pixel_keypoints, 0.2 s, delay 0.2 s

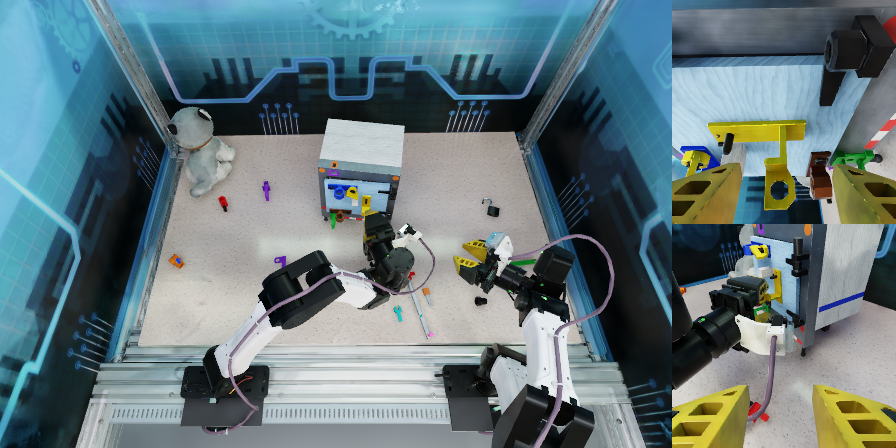R 286 68 885, -74 -43 51, 65 -65 39, 33. L 81 -10 999, -32 -80 50, 1 52 85, 51. Camera 984, -1 -51 -86

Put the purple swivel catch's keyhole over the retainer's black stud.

R677584500618559498632532502 L550553497530505499530481492
